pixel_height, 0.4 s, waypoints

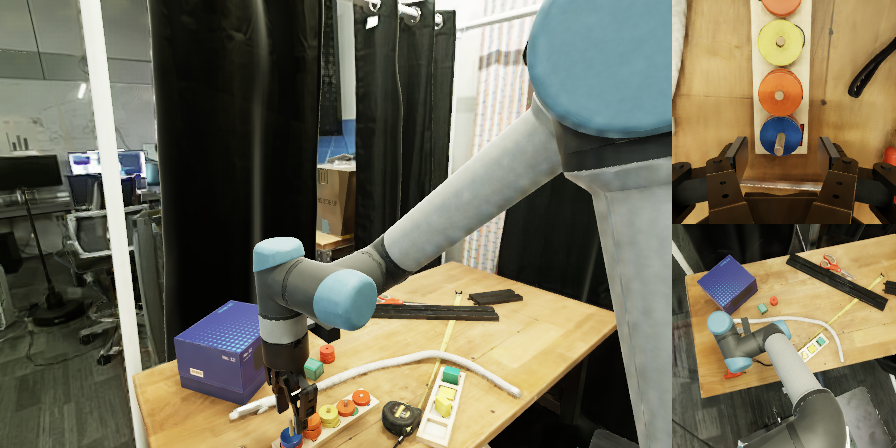R -89 459 511, 1 100 0, 63 -1 -78, 51. Camera 536, -1 25 97, 100 3 0

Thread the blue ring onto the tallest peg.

R290401100500500500534
